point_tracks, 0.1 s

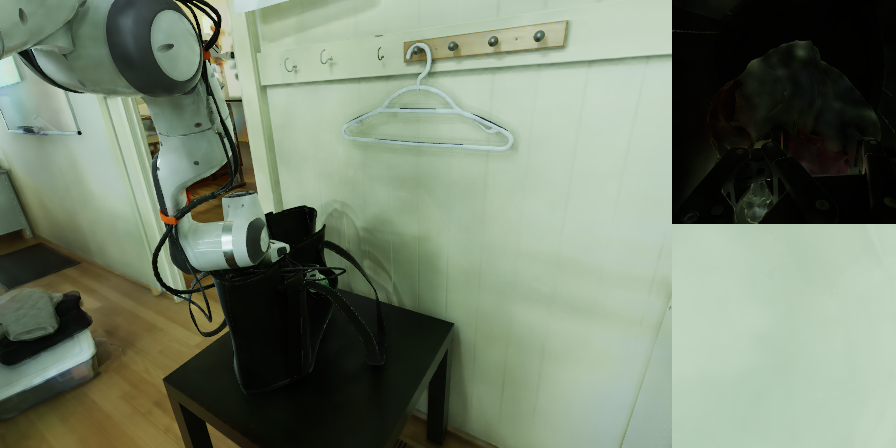R -171 250 904, 11 92 39, -99 13 -4, 55. Camera 191, -8 -92 -38
0: (259.1, 283.0, 0.858)
1: (282.9, 321.5, 0.906)
2: (253.2, 325.9, 0.903)

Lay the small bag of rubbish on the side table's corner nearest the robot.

0: (247.3, 252.3, 0.806)
1: (263.5, 296.7, 0.852)
2: (248.6, 298.7, 0.849)
